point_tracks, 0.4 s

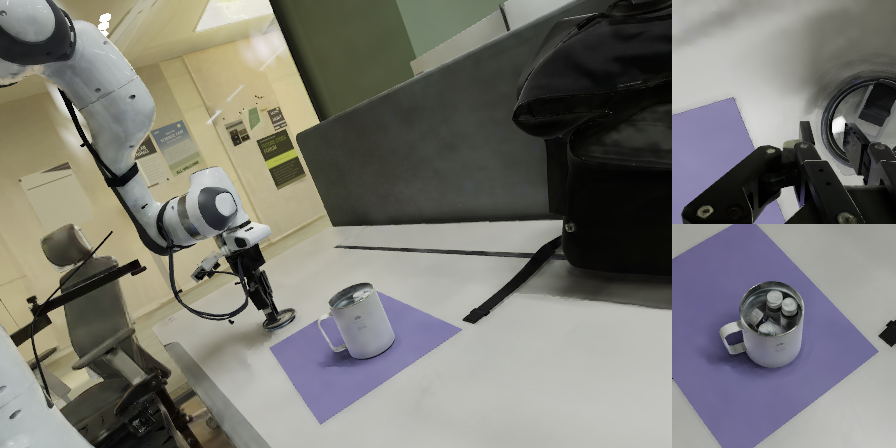R -144 202 962, 38 90 19, -7 -17 98, 30. Camera 364, -38 -90 -20
0: (249.5, 266.5, 0.940)
1: (271.1, 318.0, 0.938)
2: (272.7, 309.6, 0.987)

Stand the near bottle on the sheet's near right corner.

0: (247.6, 260.1, 0.943)
1: (269.5, 311.3, 0.941)
2: (270.7, 303.3, 0.991)
